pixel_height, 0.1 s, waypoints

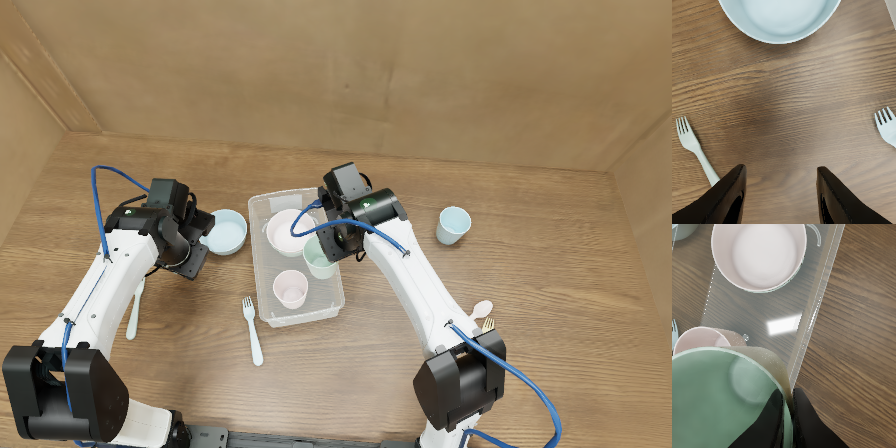R 19 726 353, -19 95 23, 89 7 45, 6. L -285 774 328, -5 98 17, 94 11 -32, 39. Camera 924, 2 88 48, 100 -2 0

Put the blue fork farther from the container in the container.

R311263207502497501494 L153279146498482493506
